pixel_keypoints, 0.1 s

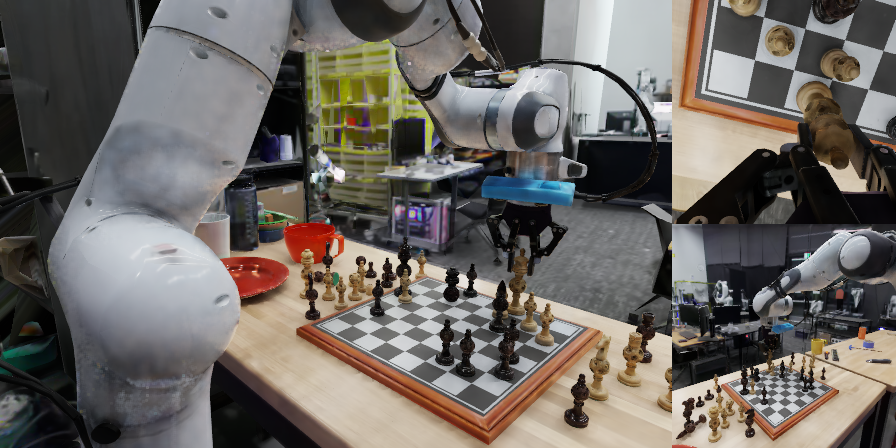R 338 79 833, -1 97 25, -83 -15 53, 27. Camera 396, -1 -97 -25

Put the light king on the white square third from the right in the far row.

R692472493691569504679567486
